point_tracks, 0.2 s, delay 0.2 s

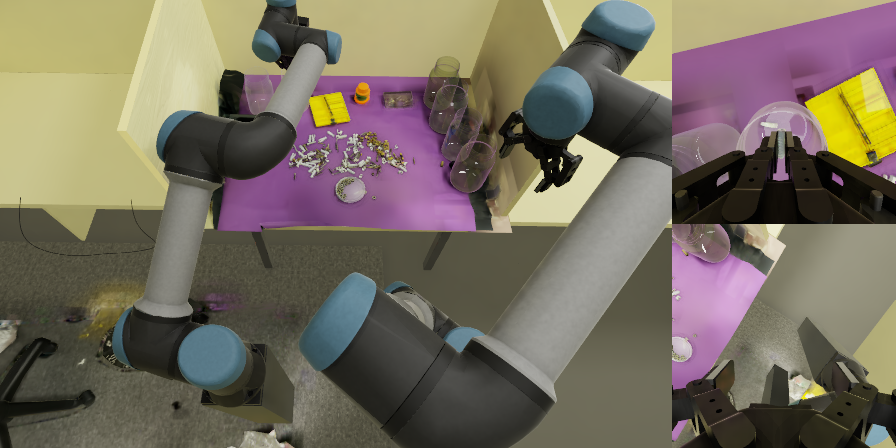R 347 -99 737, -2 52 86, 51 74 -44, 85. L -140 -490 1283, 1 34 94, 97 21 -9, 6. Camera 1017, 1 -49 -87
0: (553.6, 123.6, 0.635)
1: (502.4, 152.3, 0.760)
2: (542.8, 190.7, 0.715)
10: (288.4, 44.8, 1.170)
11: (296.9, 73.8, 1.282)
12: (289.0, 72.3, 1.284)

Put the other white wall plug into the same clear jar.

0: (553.6, 123.5, 0.635)
1: (502.4, 152.2, 0.760)
2: (542.9, 190.6, 0.715)
10: (288.1, 43.6, 1.164)
11: (298.9, 73.3, 1.275)
12: (286.5, 71.0, 1.279)
